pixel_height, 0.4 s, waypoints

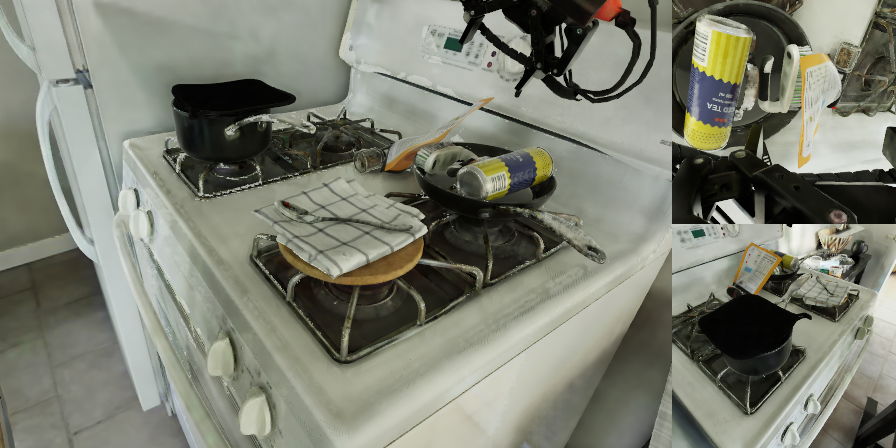R 199 116 569, -16 86 48, -69 -44 57, 88. Camera 351, 2 53 85, 100 -4 0

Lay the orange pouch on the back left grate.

R499062237503500503500
